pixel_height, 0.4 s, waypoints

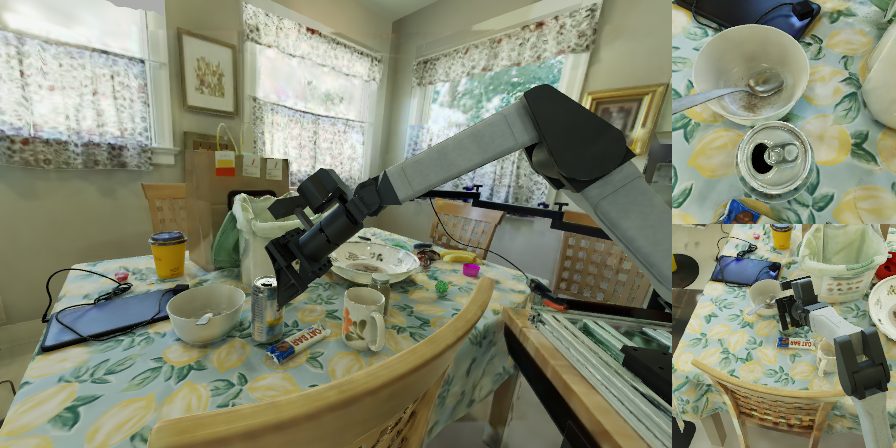R -66 246 477, -67 70 25, 35 0 94, 74. Camera 356, 1 21 98, 100 -7 0

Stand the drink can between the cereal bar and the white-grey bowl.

R306265172502499507500
